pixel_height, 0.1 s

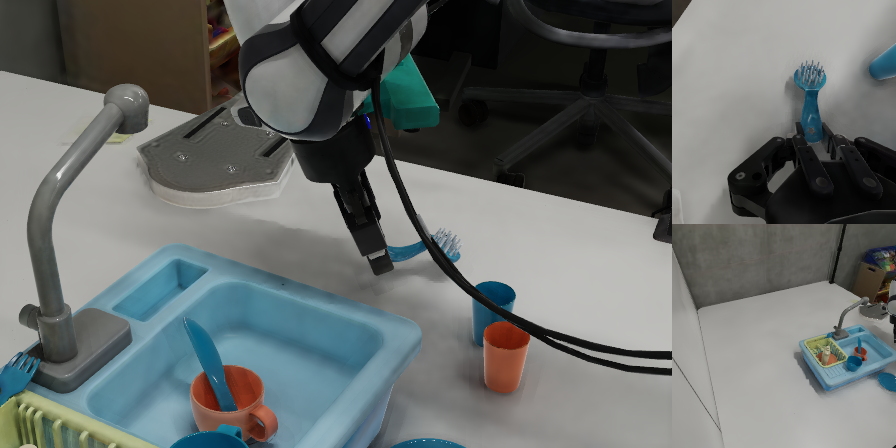R 43 611 909, 34 94 3, 14 -2 -99, 27. Camera 645, 0 53 85, 100 0 0

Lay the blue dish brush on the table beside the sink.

R376259022503496497473
